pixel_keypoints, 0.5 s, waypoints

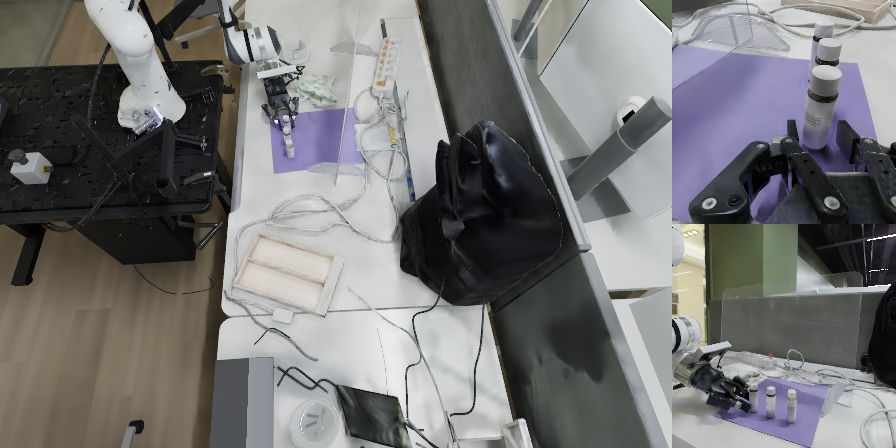R -175 -350 1378, 28 96 -5, -95 27 -14, 42. Camera 1092, 1 -46 -89

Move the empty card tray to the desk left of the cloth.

R439269446454318445439322450
